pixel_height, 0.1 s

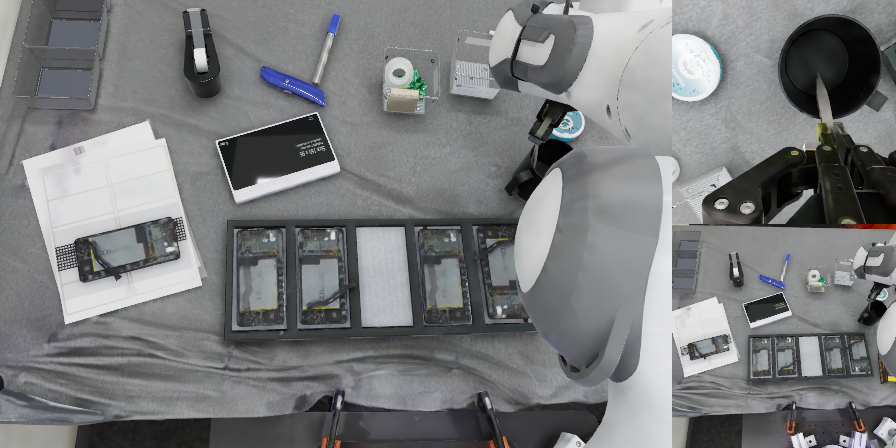R 374 759 443, 6 100 -4, -57 0 -82, 8. Camera 899, 6 93 35, 100 -7 0

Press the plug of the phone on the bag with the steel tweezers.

R540134143501500501492
